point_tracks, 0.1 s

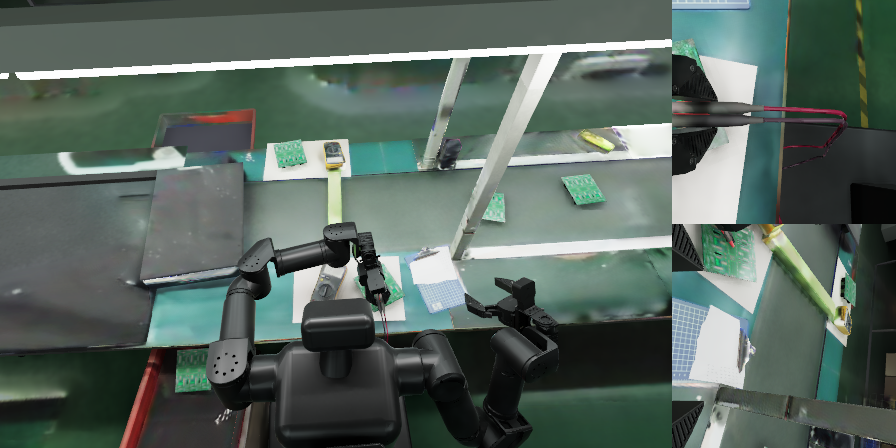R 426 189 1174, -38 -30 88, 89 -36 27, 108. L 149 259 1322, 27 72 64, -96 26 11, 24. Camera 1319, -1 -55 -83
0: (507.0, 305.3, 1.069)
1: (459.6, 294.9, 1.157)
2: (493.3, 278.0, 1.191)
10: (372.2, 277.7, 1.246)
11: (373.3, 301.5, 1.325)
12: (386.0, 298.3, 1.320)

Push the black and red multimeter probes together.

10: (372.4, 278.2, 1.248)
11: (377.0, 301.0, 1.326)
12: (382.7, 299.6, 1.323)
